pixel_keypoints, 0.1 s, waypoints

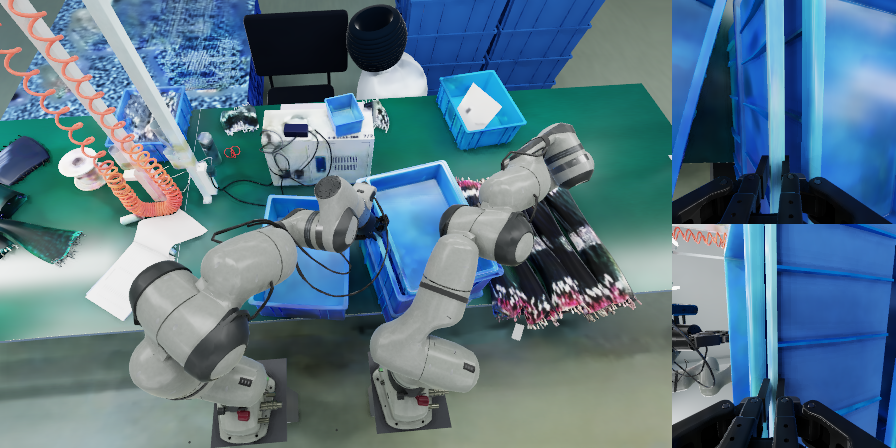R 446 -44 1153, -87 41 27, 42 35 84, 10. L 129 36 1120, 43 34 83, 86 -42 -28, 16. Camera 1347, -1 -49 -87

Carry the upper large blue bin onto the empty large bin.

R675451488638473492638477485 L527492487544510491538514487
